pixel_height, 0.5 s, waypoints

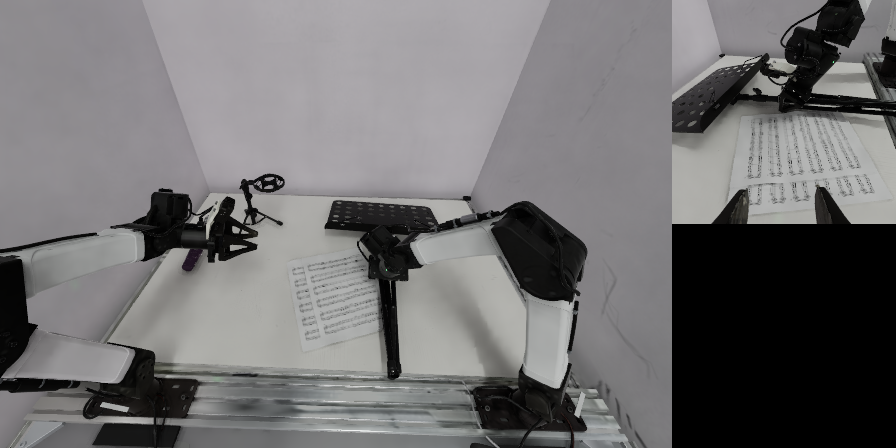R 158 640 524, 5 83 55, -100 1 8, 63. L -196 451 460, 95 26 18, 19 1 -98, 42. Camera 665, 1 65 76, 100 -1 0

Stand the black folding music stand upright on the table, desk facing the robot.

R388256088519501499488 L252240214500500500499
